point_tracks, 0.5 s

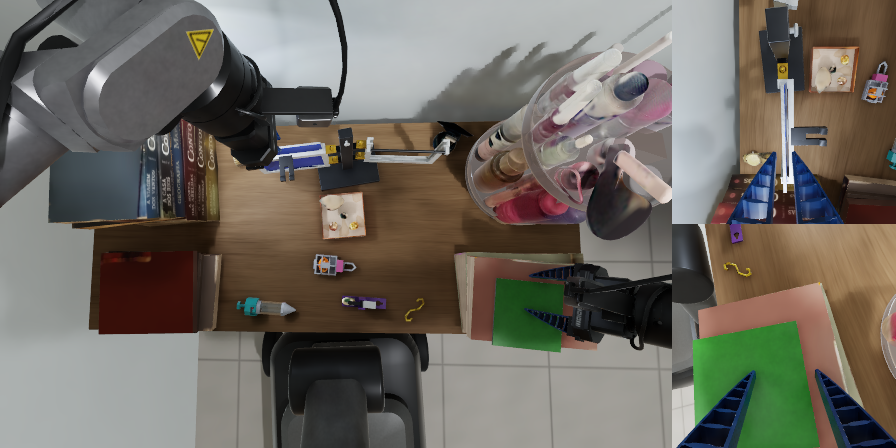R 372 130 595, -49 3 87, 24 -96 17, 60. L -97 -128 501, 20 5 98, 10 99 -7, 15. Camera 700, -5 -7 -100
0: (616.1, 306.1, 0.490)
1: (532.5, 315.2, 0.588)
2: (538.1, 272.8, 0.602)
10: (235.7, 113.1, 0.384)
11: (275.3, 153.5, 0.500)
12: (273.4, 131.9, 0.503)

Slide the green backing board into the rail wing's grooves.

0: (612.4, 314.6, 0.495)
1: (530.2, 322.6, 0.593)
2: (535.7, 280.0, 0.607)
10: (235.7, 113.0, 0.384)
11: (275.3, 153.1, 0.500)
12: (273.4, 132.1, 0.503)
